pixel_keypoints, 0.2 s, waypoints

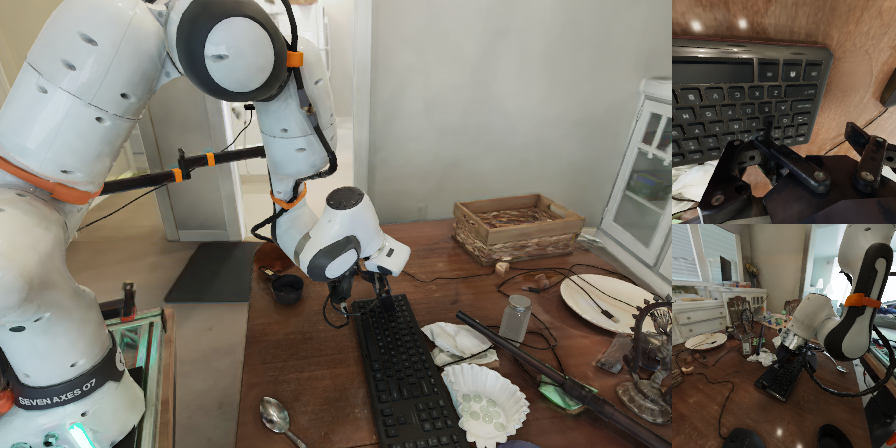R 119 171 914, 30 64 71, -21 -68 70, 85. Camera 617, -2 -89 -46

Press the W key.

R538566503556633506544583500
